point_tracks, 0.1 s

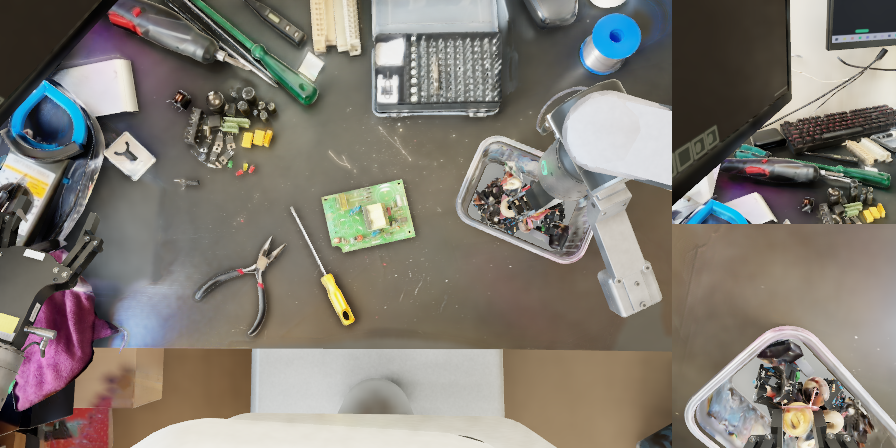R 233 -24 807, 6 15 99, -92 39 0, 22. L -292 -6 727, 26 -88 38, 96 25 -8, 70. Camera 855, -6 -15 -99
0: (564.4, 181.4, 0.688)
1: (554.0, 196.2, 0.807)
2: (521.0, 210.4, 0.807)
10: (4.3, 326.1, 0.681)
11: (96.3, 228.7, 0.724)
12: (15.5, 207.0, 0.731)

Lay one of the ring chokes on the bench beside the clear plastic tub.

0: (568.2, 179.7, 0.675)
1: (553.9, 195.3, 0.794)
2: (526.4, 207.4, 0.794)
